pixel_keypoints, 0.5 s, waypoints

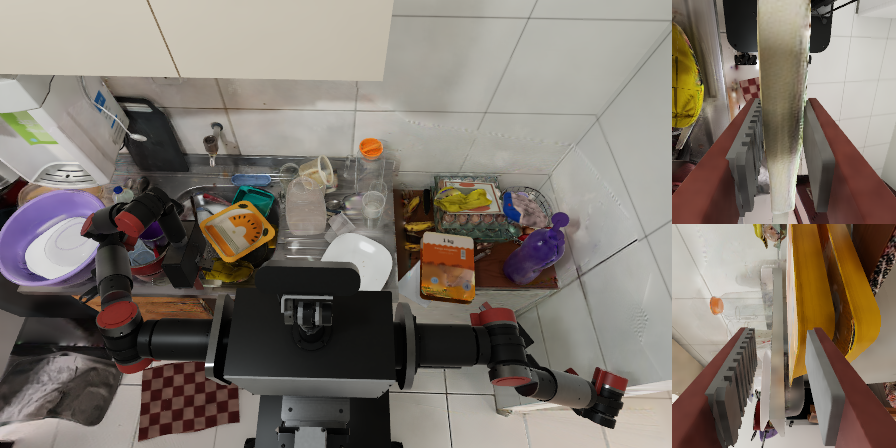R 485 273 1262, -50 -75 42, -1 49 87, 24. L -352 150 1006, 5 69 72, -1 72 -69, 17. Camera 1321, 1 -48 -88

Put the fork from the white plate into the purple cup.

R673673500649623504646627497 L330506560363556530364549523
